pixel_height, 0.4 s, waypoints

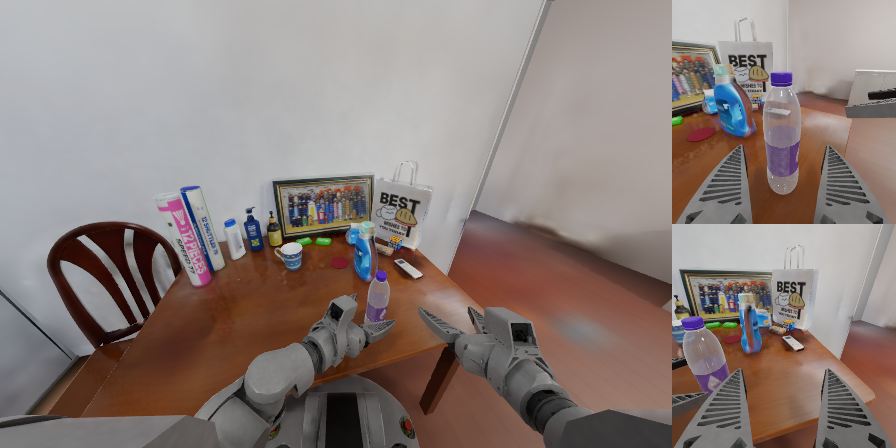R 289 425 333, 1 39 92, 100 -1 -1, 119. L 108 471 374, 63 34 69, 74 0 -68, 119. Base. Camera 592, 0 46 89, 100 -1 0

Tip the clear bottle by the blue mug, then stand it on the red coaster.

R446311167 L378304107500500500492 B500500500
